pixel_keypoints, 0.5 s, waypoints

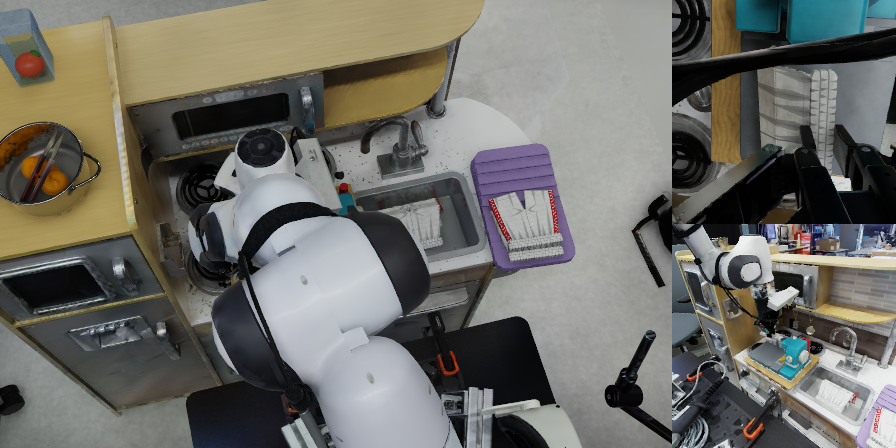R -104 10 1427, 1 34 94, 32 89 -32, 17. Camera 1462, 0 -42 -91

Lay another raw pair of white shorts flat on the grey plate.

R448515521451548515454563518
